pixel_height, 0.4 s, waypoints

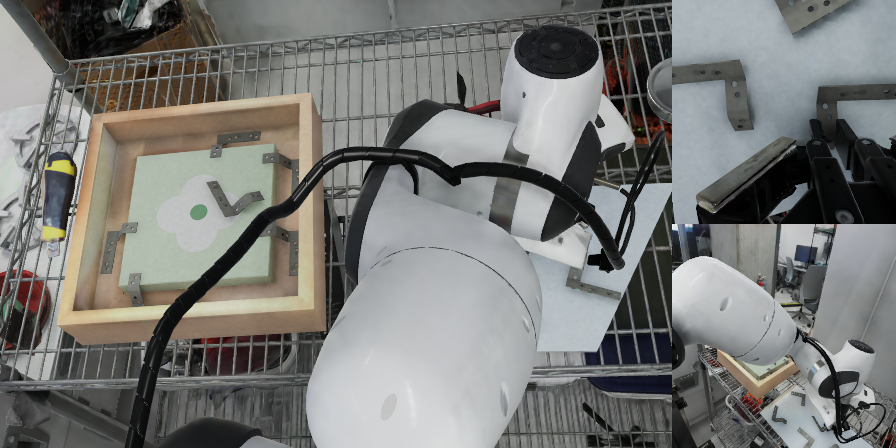R 104 846 411, 0 100 0, -91 0 42, 15. Camera 866, -14 88 45, 99 16 0

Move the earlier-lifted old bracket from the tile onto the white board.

R530228023499500499525
